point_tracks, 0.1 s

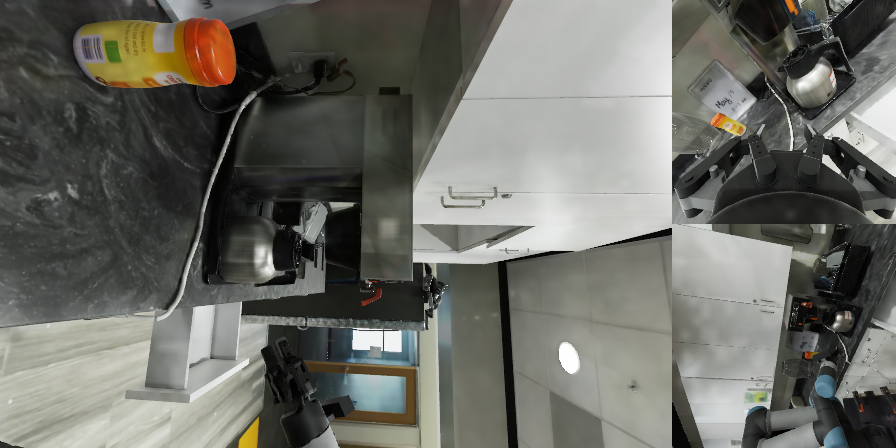R -115 237 611, -45 -85 27, -51 49 70, 59. Camera 342, 100 2 -9
0: (301.6, 414.9, 0.578)
1: (283.4, 345.4, 0.583)
2: (267.2, 354.5, 0.639)

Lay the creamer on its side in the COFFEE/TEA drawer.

0: (301.7, 396.8, 0.513)
1: (280.6, 319.3, 0.511)
2: (268.2, 328.8, 0.579)
